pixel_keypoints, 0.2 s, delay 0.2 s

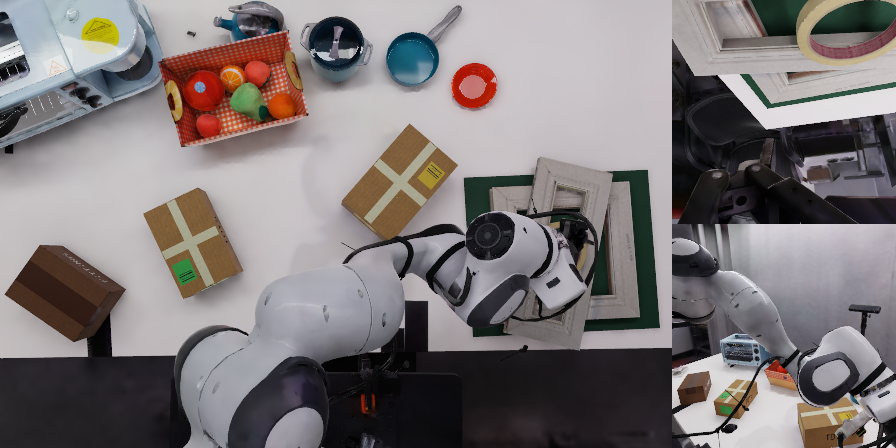R 444 78 986, 69 18 70, 23 -97 2, 86. Camera 1165, 2 -6 -100

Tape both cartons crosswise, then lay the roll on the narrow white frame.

R715560496734620497749530498
